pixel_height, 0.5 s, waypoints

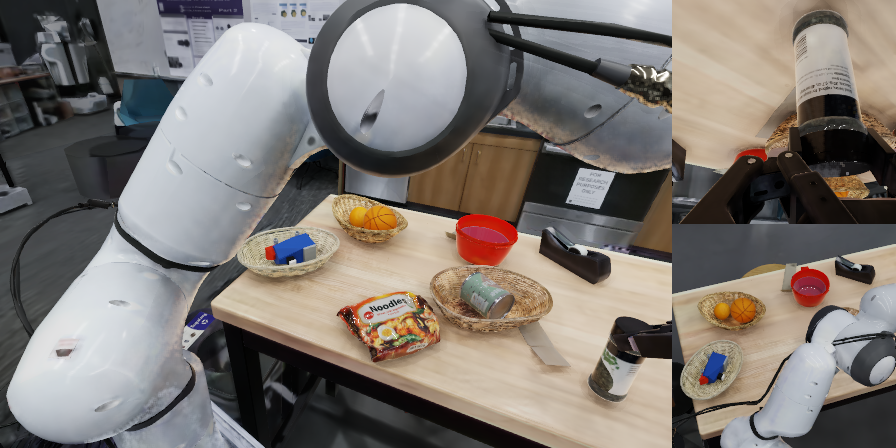R 426 373 347, -26 76 60, -93 -3 -36, 49. Camera 497, 1 49 87, 100 -2 0

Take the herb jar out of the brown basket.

R637336123509496500460
